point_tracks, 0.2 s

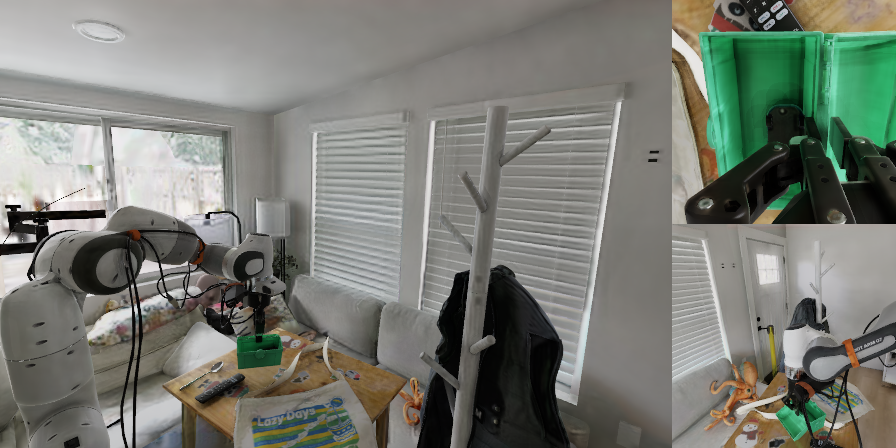R -254 371 1091, -5 99 16, -29 -17 94, 15. Camera 668, 3 -99 -15
0: (259.1, 302.5, 1.071)
1: (259.0, 339.9, 1.074)
2: (258.3, 334.6, 1.107)

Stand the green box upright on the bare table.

0: (255.0, 299.1, 1.109)
1: (255.9, 334.3, 1.117)
2: (254.6, 331.6, 1.136)
